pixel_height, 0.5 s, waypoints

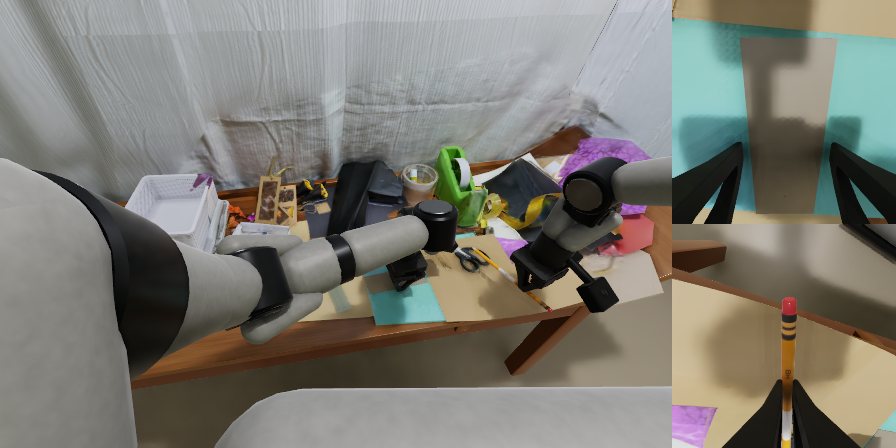R 355 524 352, -1 100 0, -88 0 -48, 6. L 127 580 411, 0 100 -1, 23 -1 -97, 55. Base. Camera 597, 0 72 70, 100 0 0

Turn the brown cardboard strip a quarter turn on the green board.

R525285073500500500494 L388262073502510499501 B500500500
